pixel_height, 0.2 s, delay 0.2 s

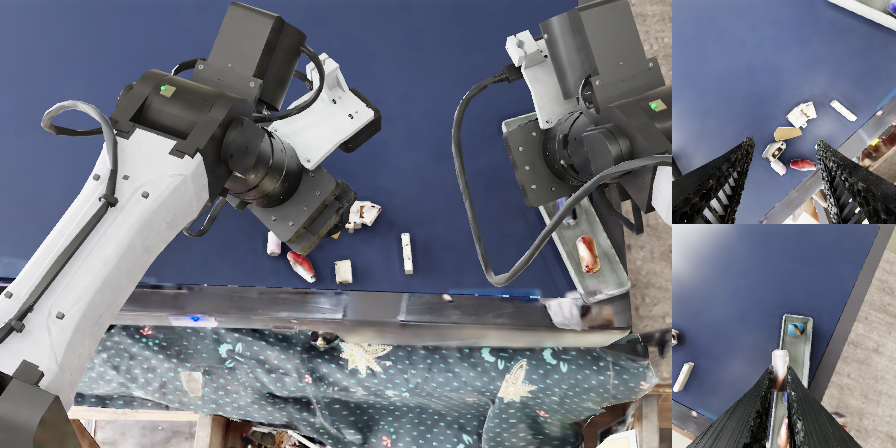R 144 772 509, -18 85 50, 93 -2 36, 15. L -58 781 478, 32 90 29, 66 1 -75, 68. Camera 940, -4 87 50, 100 5 0

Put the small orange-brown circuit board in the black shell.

R548136177505508504496 L310191164503499500501
